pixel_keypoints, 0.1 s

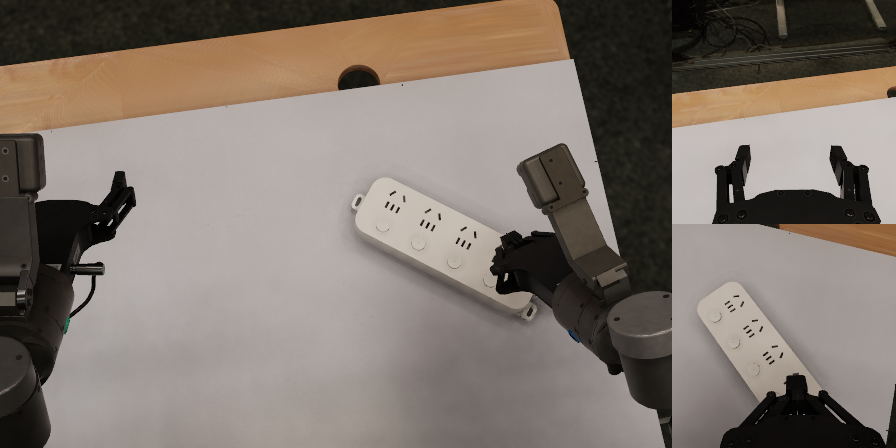R 173 18 974, -26 -31 91, 90 -41 12, 0. L -236 -37 889, 0 -62 78, 100 1 1, 72. Camera 1050, 0 -28 -96

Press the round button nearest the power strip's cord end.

R723606509658552510675538510
